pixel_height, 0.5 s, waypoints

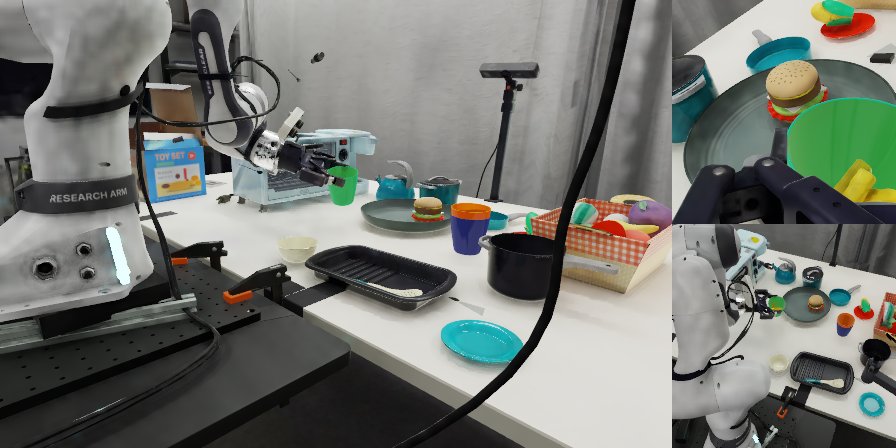R 25 167 997, 95 31 -8, -16 24 -96, 78. Camera 296, 0 28 96, 100 0 0

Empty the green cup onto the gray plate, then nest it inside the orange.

R376176122541506501460
